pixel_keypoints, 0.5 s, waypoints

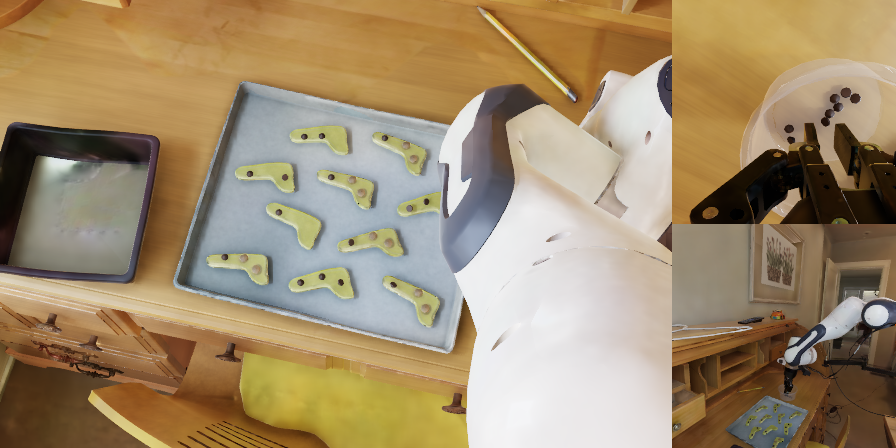R 229 -5 881, -6 24 97, -91 39 -15, 16. Camera 843, 0 -36 -93

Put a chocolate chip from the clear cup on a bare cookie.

R744455509722489508690511507
